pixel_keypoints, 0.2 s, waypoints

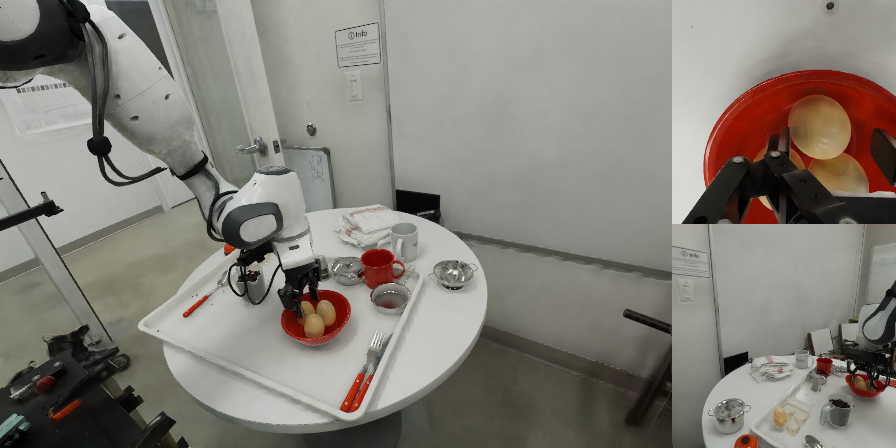R -67 195 787, 14 88 46, 49 -46 74, 59. Camera 585, -14 -88 -46

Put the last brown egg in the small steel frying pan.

R462560499463637502480608496
